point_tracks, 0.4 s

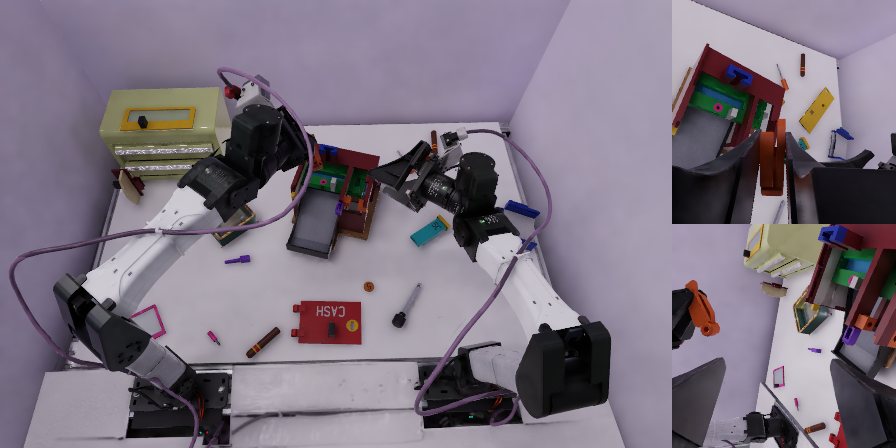R 95 -88 839, -72 -47 51, 43 28 86, 87. L -58 -160 799, 29 -58 76, 81 -28 -52, 19. Camera 958, 1 -51 -86
0: (433.1, 207.1, 0.778)
1: (374.1, 169.6, 0.793)
2: (391.5, 189.5, 0.885)
10: (281.1, 170.5, 0.707)
11: (313.7, 136.6, 0.789)
12: (297.9, 144.5, 0.809)

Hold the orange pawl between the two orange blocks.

0: (447.4, 208.6, 0.790)
1: (392.9, 169.4, 0.827)
2: (404.7, 203.2, 0.905)
10: (305.6, 174.3, 0.749)
11: (328.9, 149.1, 0.844)
12: (319.8, 150.8, 0.851)
